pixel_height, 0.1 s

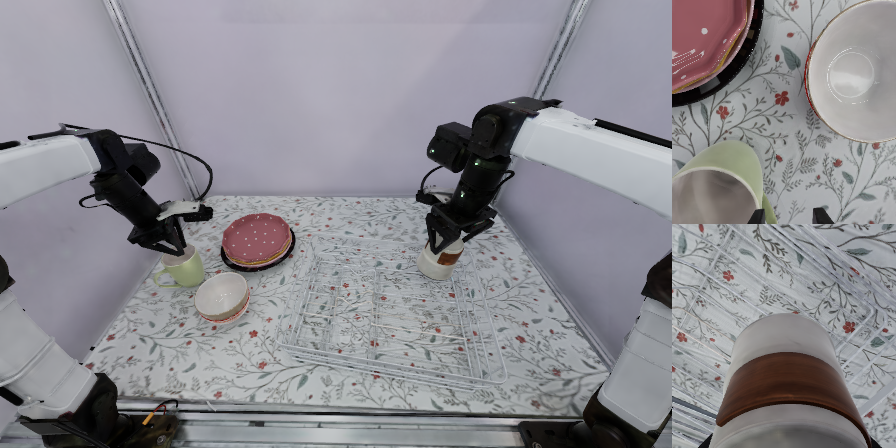R 221 369 374, -9 100 1, 89 8 44, 65. L -357 405 407, 26 97 2, 28 -5 -96, 24. Camera 579, -1 64 77, 100 1 0

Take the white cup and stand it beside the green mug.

R440235242494507526459 L192246192504506474528
